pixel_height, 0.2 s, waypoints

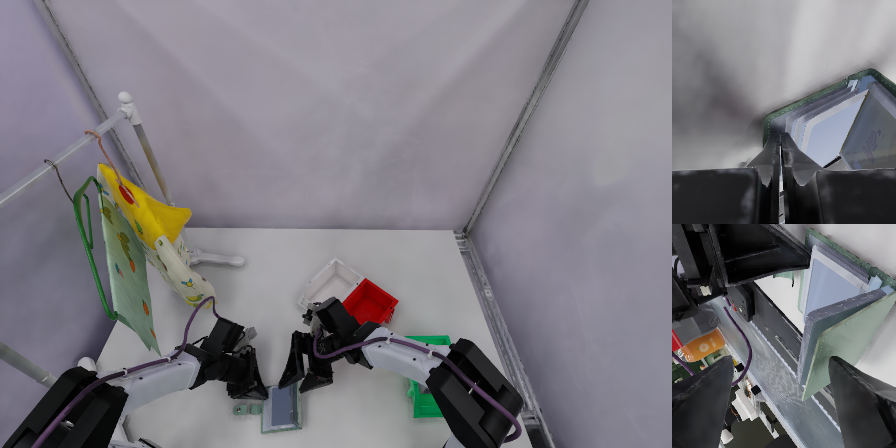R -77 797 232, -77 61 -16, 61 79 9, 66. L -158 877 233, 54 84 9, 82 -54 16, 0. Camera 893, 2 73 68, 100 -3 0

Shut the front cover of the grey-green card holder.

R298385090501500499499 L263393013500499503500
